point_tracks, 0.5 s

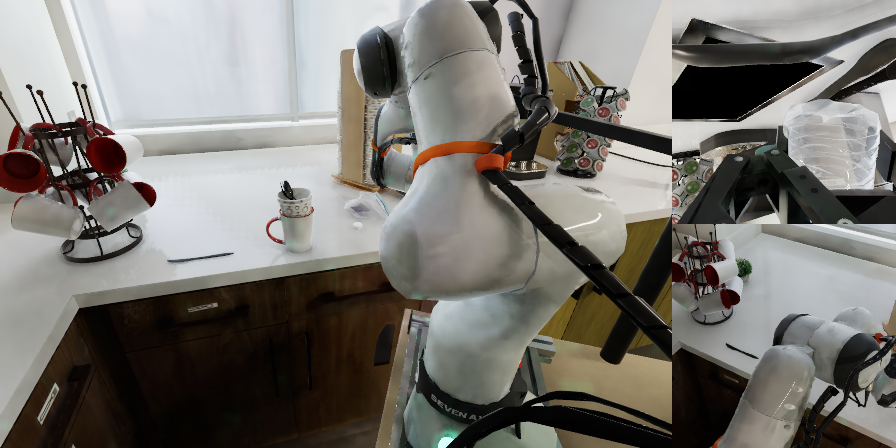R 352 -163 1128, 41 15 90, -79 -44 43, 61. Camera 802, 0 -88 -48
0: (437.8, 162.9, 1.020)
1: (454.6, 179.0, 1.110)
2: (431.9, 169.7, 1.145)

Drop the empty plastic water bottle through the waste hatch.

0: (470.4, 167.0, 1.079)
1: (481.1, 176.9, 1.174)
2: (469.9, 171.6, 1.193)
